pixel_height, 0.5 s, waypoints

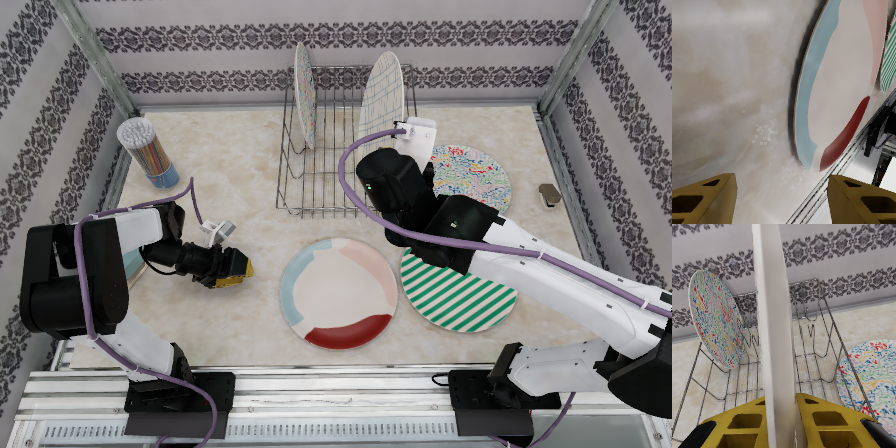R 89 525 432, 2 34 94, 98 17 -8, 6. L -205 793 330, 77 64 -5, 64 -77 -2, 43. Camera 849, -1 87 50, 100 1 0

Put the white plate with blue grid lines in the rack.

R412144314502509477494 L253276065501496487501
